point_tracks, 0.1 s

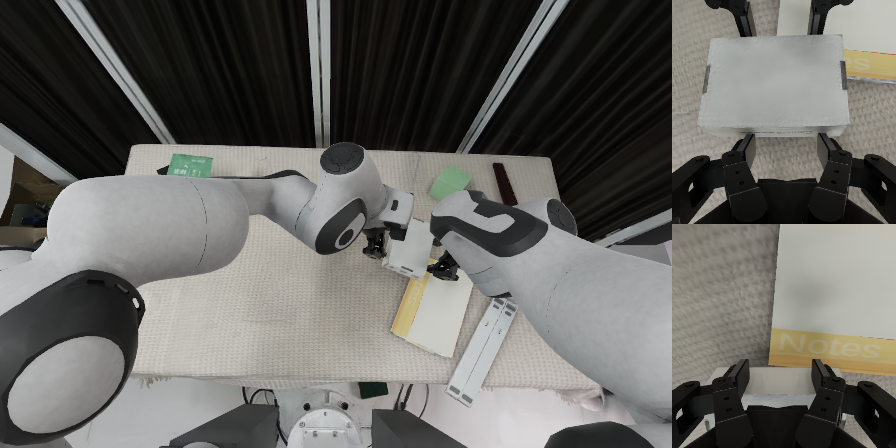R 230 73 837, -34 25 91, -30 89 -35, 56. L 113 36 830, 32 42 85, -30 89 -33, 56. Camera 863, 2 -36 -93
0: (469.3, 245.6, 0.728)
1: (437.8, 240.8, 0.850)
2: (431.1, 270.7, 0.823)
10: (372.8, 216.9, 0.728)
11: (380.6, 254.9, 0.817)
12: (388.9, 225.0, 0.842)

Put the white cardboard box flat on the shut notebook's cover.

0: (484.0, 271.8, 0.691)
1: (447.0, 261.6, 0.812)
2: (440.0, 293.6, 0.785)
10: (390.4, 243.2, 0.704)
11: (397.7, 280.6, 0.790)
12: (405.8, 249.3, 0.816)
